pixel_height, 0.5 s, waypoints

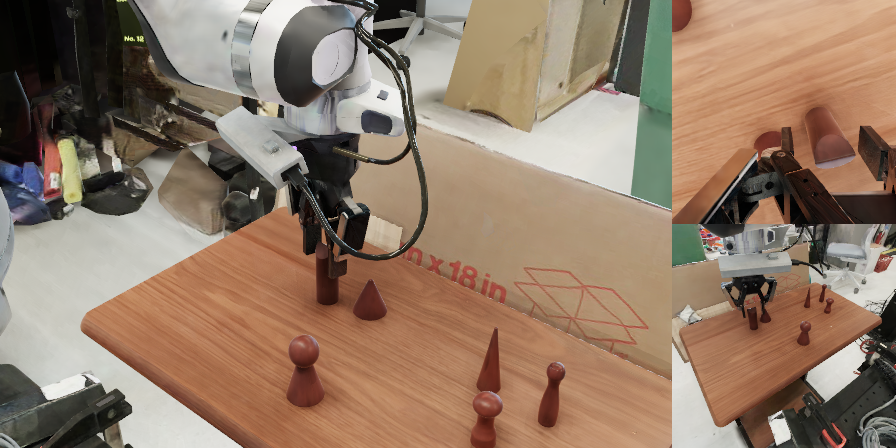R -13 517 776, -2 100 -2, -52 1 85, 52. Camera 580, 0 52 85, 100 0 0

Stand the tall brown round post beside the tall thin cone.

R328260055503500498496
